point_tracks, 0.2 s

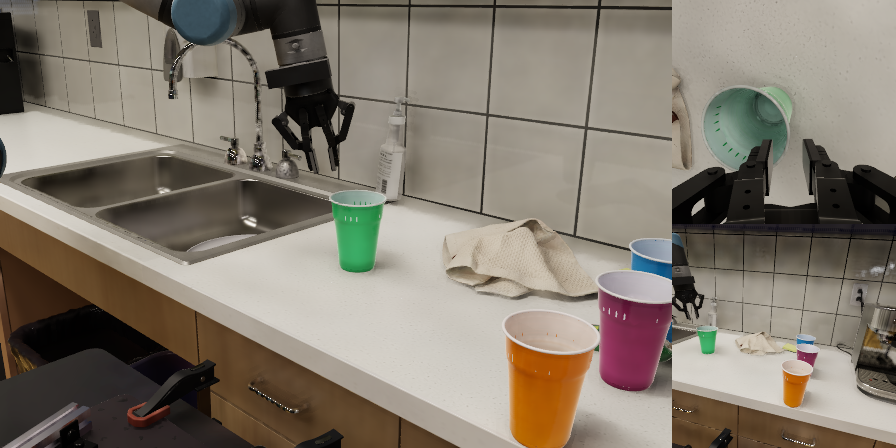R -20 -101 1111, 19 94 30, -98 16 14, 22. Camera 429, 0 -95 -31
0: (307.6, 83.8, 1.075)
1: (336.3, 157.4, 1.108)
2: (310.2, 162.0, 1.114)

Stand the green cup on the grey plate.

0: (309.7, 99.1, 1.083)
1: (338.2, 171.8, 1.115)
2: (312.4, 176.2, 1.121)
